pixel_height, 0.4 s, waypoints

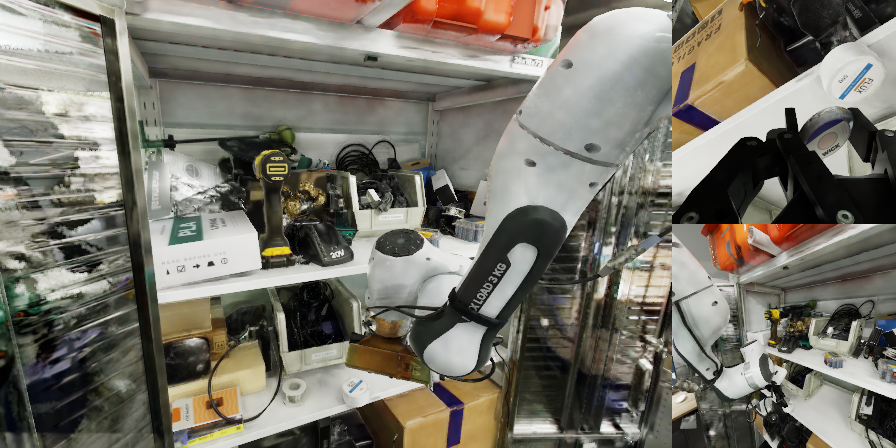R 97 436 603, 1 91 41, -97 -9 21, 41. Camera 541, 0 21 98, 100 -1 0

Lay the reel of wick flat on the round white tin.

R362374073503501500460
